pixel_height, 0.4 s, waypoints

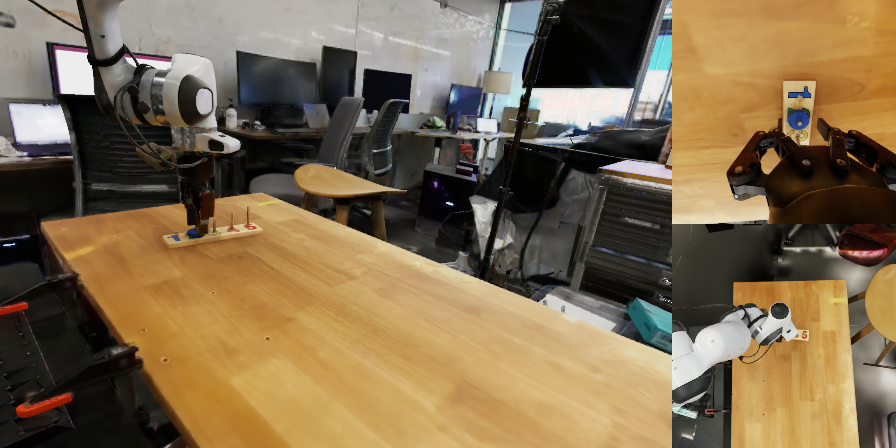R -281 304 819, 0 100 -1, -61 1 79, 64. Camera 334, 2 32 95, 100 -8 0

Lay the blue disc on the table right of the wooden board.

R197230023500500500501
